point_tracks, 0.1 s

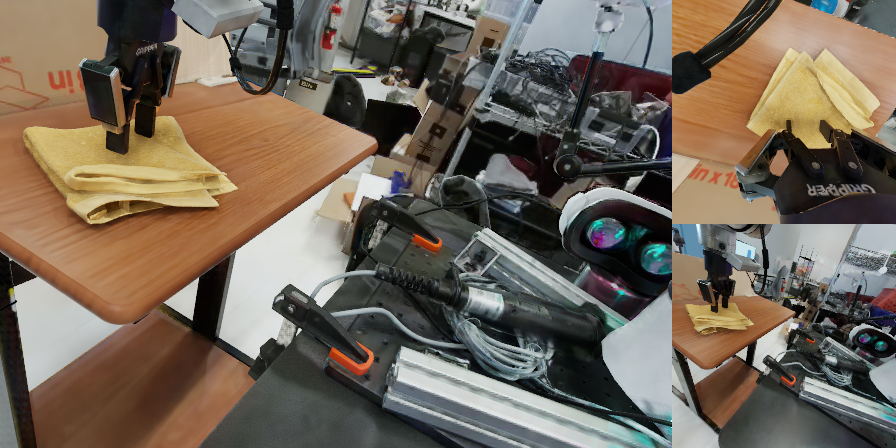R -230 -100 499, -28 80 52, -13 51 -85, 53. Camera 279, 28 -81 -52
0: (137.2, 25.2, 0.436)
1: (148.0, 125.4, 0.530)
2: (113.9, 147.2, 0.467)

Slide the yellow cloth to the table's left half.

0: (148.7, -23.4, 0.410)
1: (159.0, 92.0, 0.503)
2: (122.8, 109.3, 0.440)
